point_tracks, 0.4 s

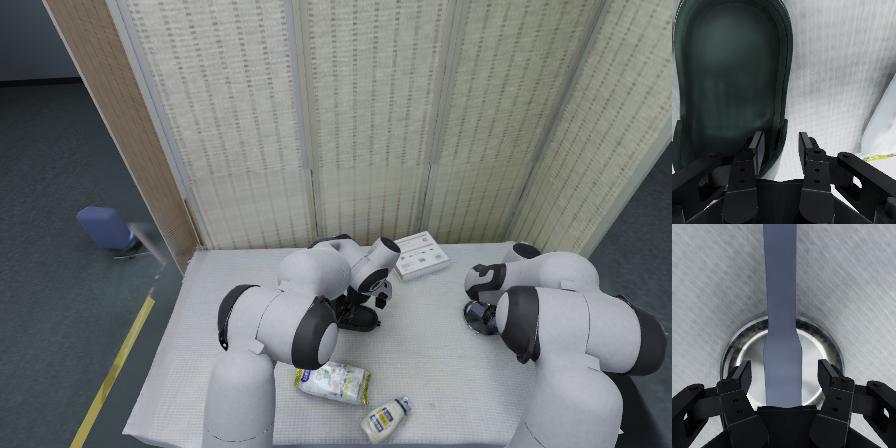R 518 302 1156, 4 71 71, -76 48 -44, 60. L 24 303 1159, -40 75 53, -12 53 -84, 32. Camera 1106, -3 -70 -71
0: (503.5, 294.9, 1.071)
1: (499.4, 308.3, 1.174)
2: (485.8, 322.8, 1.138)
10: (359.0, 292.0, 1.095)
11: (342.6, 321.5, 1.137)
12: (344.2, 309.7, 1.181)

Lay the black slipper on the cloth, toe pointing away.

0: (499.9, 296.4, 1.088)
1: (495.9, 309.2, 1.191)
2: (482.6, 323.7, 1.155)
10: (356.3, 296.7, 1.103)
11: (340.6, 325.4, 1.148)
12: (342.5, 313.3, 1.191)
